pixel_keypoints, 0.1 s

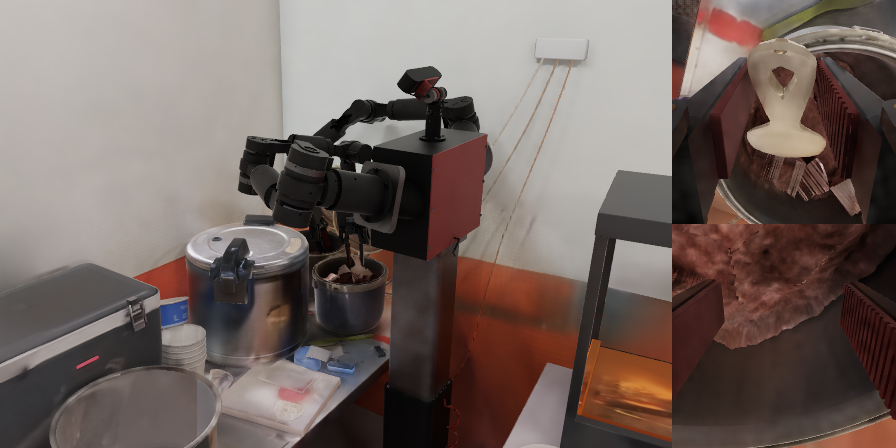R -39 94 2310, 31 87 38, 27 -47 84, 60. L 63 115 1919, 9 94 34, -97 1 23, 32. Camera 1045, 0 -94 -34

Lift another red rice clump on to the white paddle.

R481500502488550499495531503 L516504497516555500522555504
